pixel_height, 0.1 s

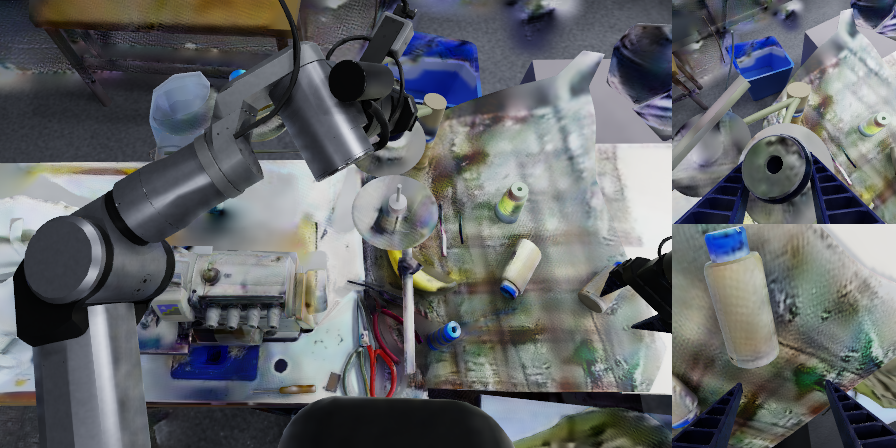R 500 854 154, -11 99 -8, 61 0 -80, 72. L 61 564 420, 37 70 61, 85 0 -52, 46. Camera 938, -4 93 36, 100 4 0

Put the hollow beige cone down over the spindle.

R621309085500500500499 L391102375500500500455
